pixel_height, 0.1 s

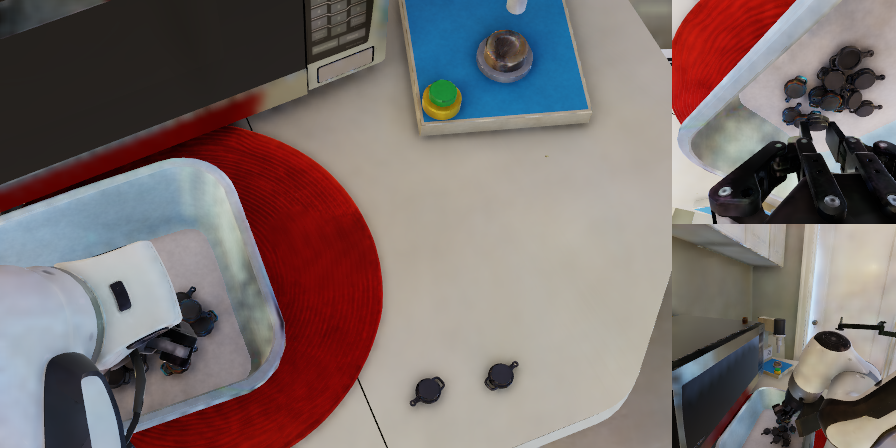R -159 891 378, 21 89 41, -91 2 42, 22. Camera 954, 0 88 47, 100 0 0

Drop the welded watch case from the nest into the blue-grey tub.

R138321058502502502492
